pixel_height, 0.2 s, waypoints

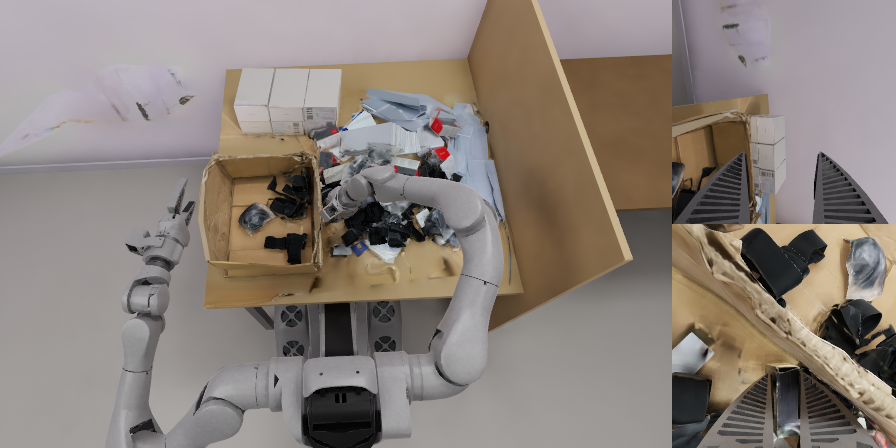R -55 1266 610, -37 92 13, -61 -35 71, 31. L -434 976 541, 3 29 96, 4 -96 29, 79. Camera 1330, -2 91 41, 100 2 0

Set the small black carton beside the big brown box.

R330214095500501500497 L187194354500500500502
